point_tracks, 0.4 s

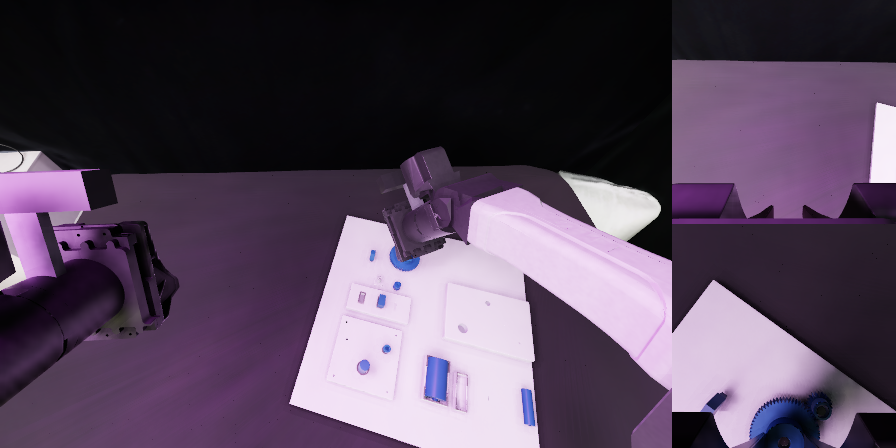R 144 63 572, -14 19 97, 94 -29 19, 30. L -204 74 328, -4 -26 96, 100 -4 3, 25. Camera 547, 0 -54 -84
0: (435.5, 248.4, 0.456)
1: (395.9, 258.7, 0.567)
2: (417.7, 251.0, 0.577)
10: (70.9, 363.7, 0.212)
11: (180.0, 286.6, 0.329)
12: (140.8, 288.5, 0.327)

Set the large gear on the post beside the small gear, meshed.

0: (434.8, 246.3, 0.459)
1: (402.7, 256.8, 0.573)
2: (411.4, 253.7, 0.577)
10: (70.9, 363.7, 0.212)
11: (179.8, 286.6, 0.329)
12: (140.9, 288.6, 0.327)
